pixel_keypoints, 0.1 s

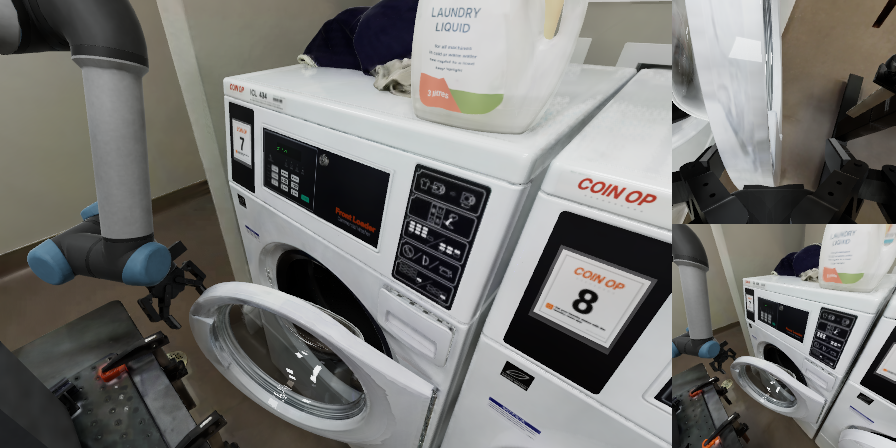R -334 202 756, 49 81 33, -41 54 -73, 85. Camera 151, -3 -82 -57

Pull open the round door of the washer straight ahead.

R322569497371607494340653500
